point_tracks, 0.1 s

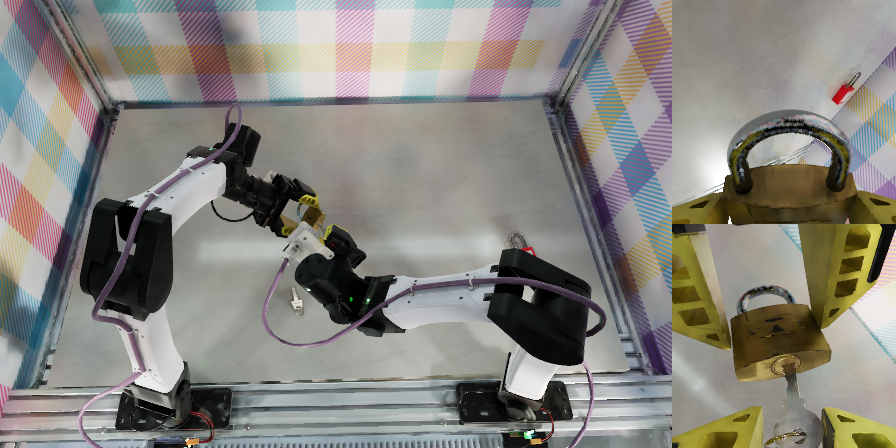R -18 24 924, -19 -60 77, 65 -67 -36, 23. L -56 -15 955, 79 35 50, 52 -82 -25, 47. Camera 948, 0 -51 -86
0: (338.7, 281.3, 0.831)
1: (319.0, 244.4, 0.932)
2: (333.7, 229.3, 0.917)
10: (252.8, 192.4, 0.896)
11: (315.9, 201.7, 0.947)
12: (298.4, 230.3, 0.964)

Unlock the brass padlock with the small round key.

0: (344.4, 285.2, 0.822)
1: (326.8, 245.7, 0.921)
2: (333.5, 238.3, 0.914)
10: (252.8, 193.8, 0.896)
11: (309.6, 213.0, 0.954)
12: (303.8, 222.4, 0.960)
